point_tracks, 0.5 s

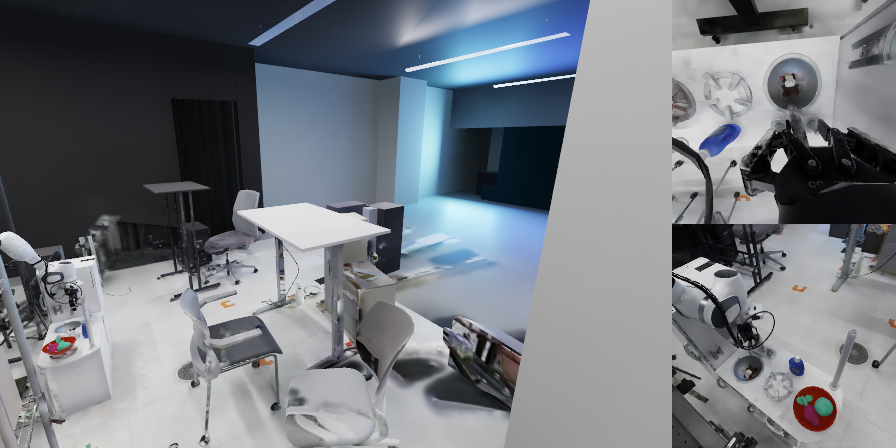R -1846 592 2197, -2 96 26, -53 -24 82, 52. Camera 1274, 0 -97 -26
0: (71.8, 292.3, 2.165)
1: (74.4, 310.0, 2.168)
2: (76.1, 305.4, 2.226)

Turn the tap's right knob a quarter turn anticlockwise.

0: (68.7, 287.0, 2.100)
1: (73.2, 303.5, 2.126)
2: (76.3, 299.7, 2.166)
